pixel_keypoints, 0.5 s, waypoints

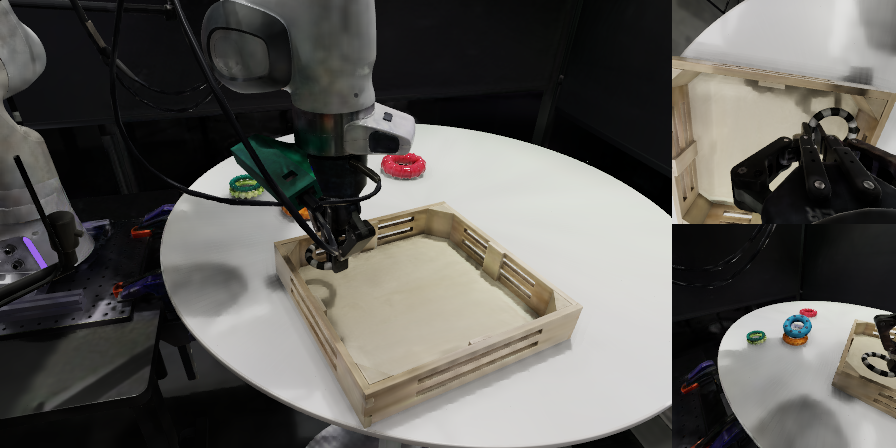R 1 48 604, 1 83 55, -53 -46 71, 11. Camera 434, 1 -84 -54

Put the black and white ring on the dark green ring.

R493416490497546496490534483
